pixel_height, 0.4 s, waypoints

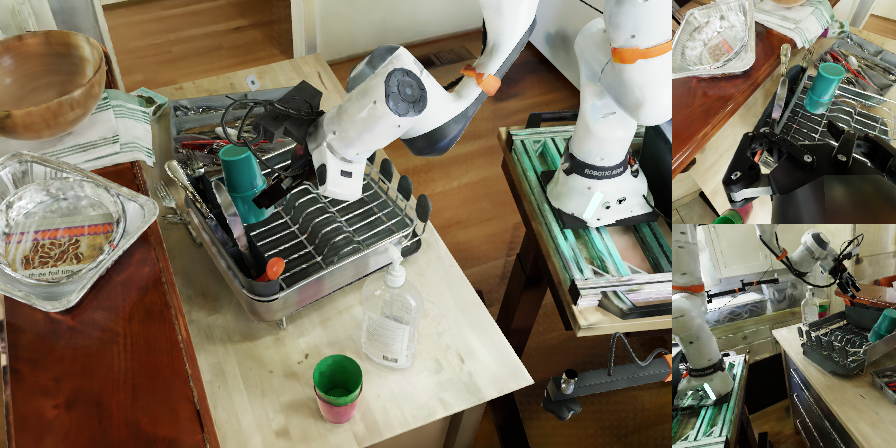R -107 804 809, -58 77 25, 51 11 85, 85. Camera 1035, 0 74 67, 100 0 0

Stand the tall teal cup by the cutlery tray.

R268171176526500557501
